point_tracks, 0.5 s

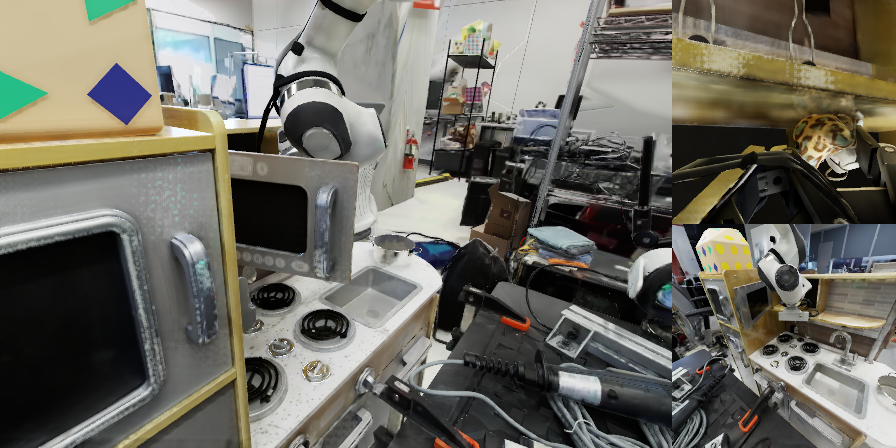R -228 -24 630, -87 37 32, -19 35 -92, 42. Camera 473, 4 -93 -36
0: (267.6, 186.0, 0.592)
1: (225.3, 206.8, 0.658)
2: (208.7, 216.8, 0.602)

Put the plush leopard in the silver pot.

0: (276.4, 172.8, 0.581)
1: (227.4, 198.1, 0.629)
2: (221.8, 201.2, 0.609)
